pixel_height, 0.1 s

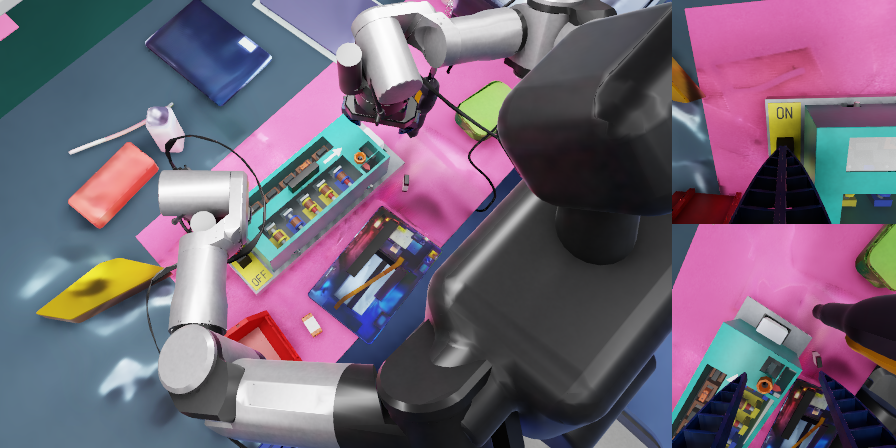R 81 973 529, 5 98 17, 97 -1 -23, 72. L -208 1052 342, -9 99 10, 72 0 69, 0. Camera 1150, 0 94 33, 100 0 0

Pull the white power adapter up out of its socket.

R377120156496535497501 L234246099499500499500
